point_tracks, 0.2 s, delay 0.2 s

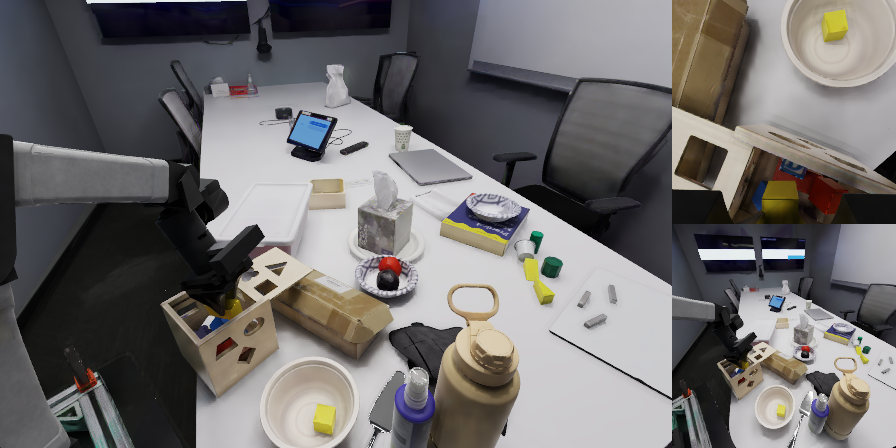R -204 148 603, 43 82 38, -38 55 -75, 23. Camera 561, -4 -85 -52
0: (184.8, 253.3, 0.557)
1: (231.5, 296.6, 0.619)
2: (216.6, 313.7, 0.587)

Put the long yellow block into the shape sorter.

0: (188.7, 261.0, 0.565)
1: (232.8, 305.6, 0.621)
2: (219.9, 320.1, 0.593)
